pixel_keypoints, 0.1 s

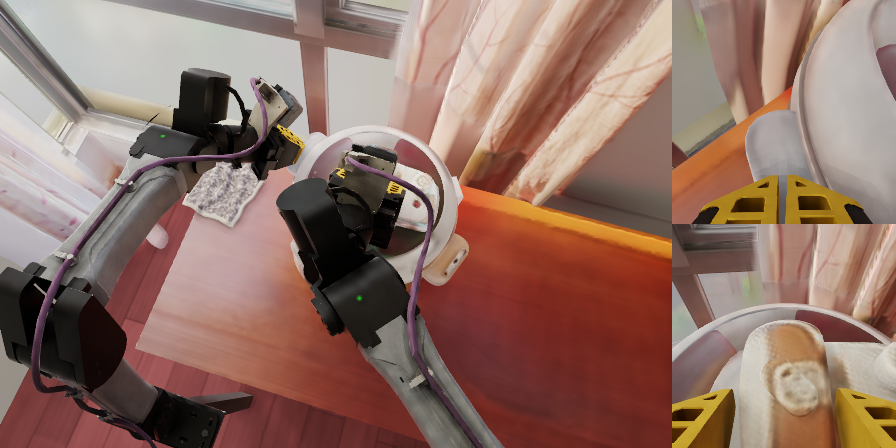R 51 -59 596, 32 -63 71, 94 32 -15, 47. L -65 -133 712, 77 -10 63, 49 73 -49, 0. Camera 839, 0 -35 -93

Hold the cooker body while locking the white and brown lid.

R514534533527457535541461545 L402394533466406535461396536
